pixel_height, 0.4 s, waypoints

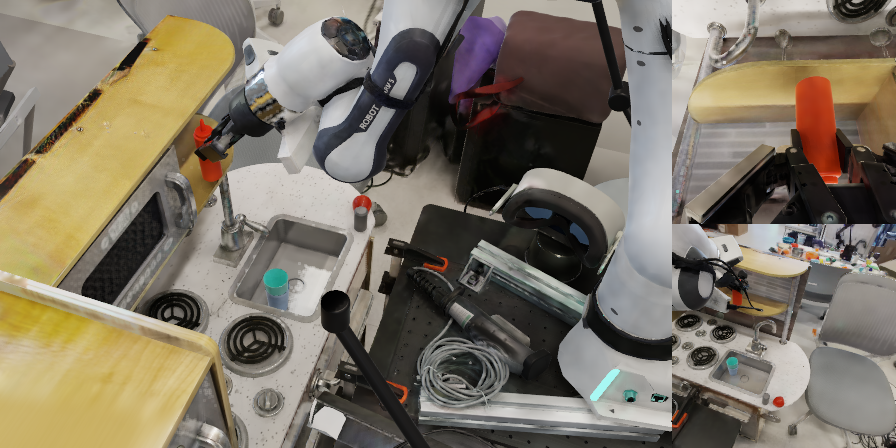R -202 714 864, -64 73 23, -34 0 -94, 32. Camera 1043, 0 72 70, 100 0 0

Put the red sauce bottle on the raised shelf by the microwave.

R187158304501499501469
